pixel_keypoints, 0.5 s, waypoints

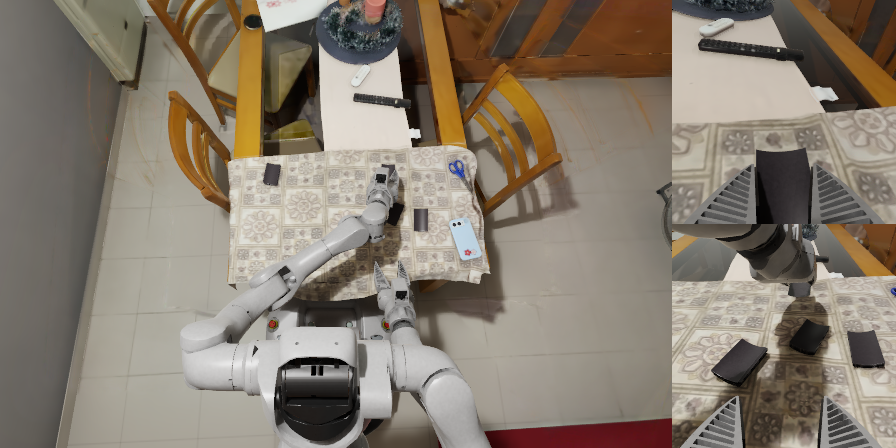R 166 133 1250, -5 -60 80, 100 -6 2, 64. L 182 -181 1396, 23 -54 81, 97 11 -20, 43. Camera 1333, -1 -31 -95

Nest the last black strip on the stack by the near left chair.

R558604500537564500566561500 L492444503506423507491420502
